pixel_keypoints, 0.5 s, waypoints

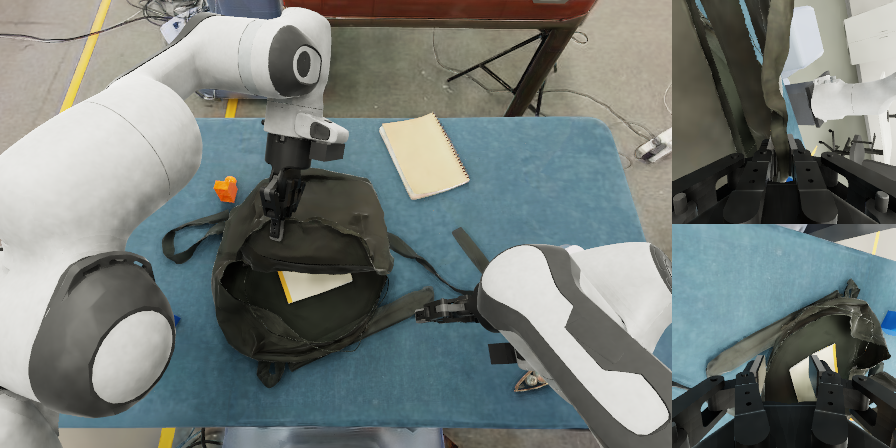R 162 150 671, -53 30 80, -85 -13 -51, 40. L -96 7 692, -16 95 26, -31 20 -93, 8. Camera 861, -1 -39 -92

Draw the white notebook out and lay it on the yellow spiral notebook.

R648633534601646527576634532 L459392482447501492452497481
